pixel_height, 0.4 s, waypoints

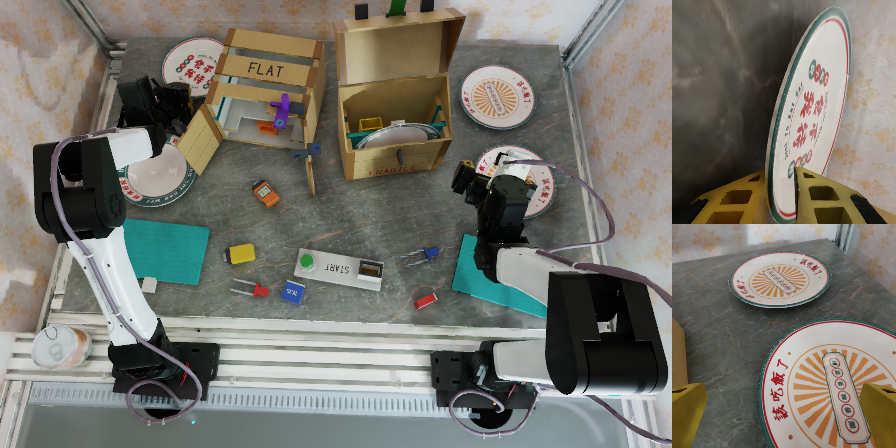R 314 766 366, 24 45 86, 95 5 -30, 94. L -359 820 598, 17 54 83, 10 -84 53, 15. Camera 844, -1 95 32, 100 1 0

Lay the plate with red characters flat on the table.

R492173079500500500500 L183097026474502507507
